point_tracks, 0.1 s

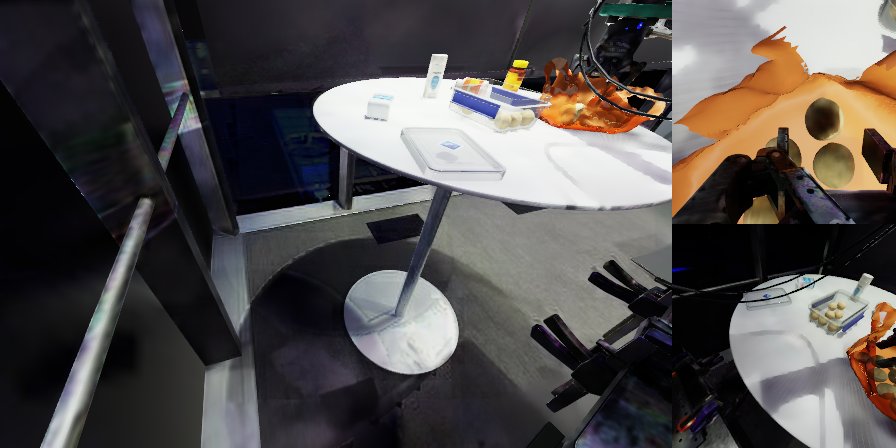R 626 -311 678, -30 88 37, -72 -47 52, 57. Camera 226, 4 -77 -64
0: (616.0, 47.9, 0.633)
1: (601.9, 104.6, 0.658)
2: (565.5, 97.6, 0.698)

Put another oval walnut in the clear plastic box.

0: (608.5, 56.4, 0.639)
1: (595.2, 111.9, 0.660)
2: (559.2, 105.0, 0.703)
